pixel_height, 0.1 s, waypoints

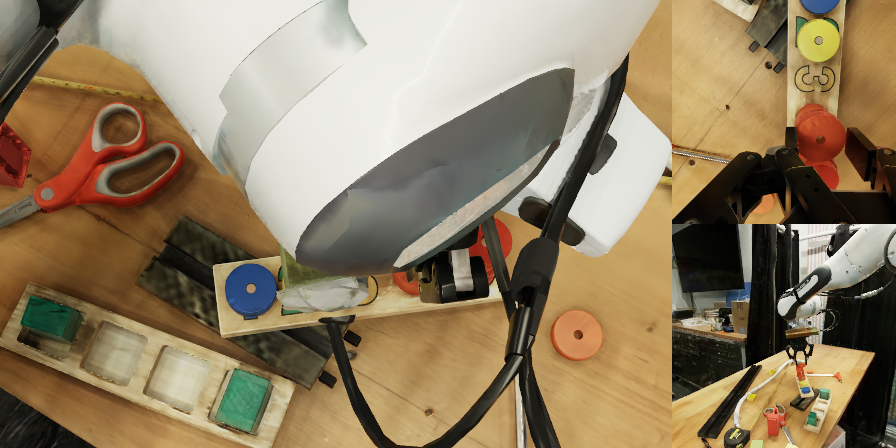R 53 570 146, -7 99 -12, -14 11 98, 35. Camera 677, 0 96 27, 100 0 0

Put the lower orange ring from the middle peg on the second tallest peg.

R431238094503499500487
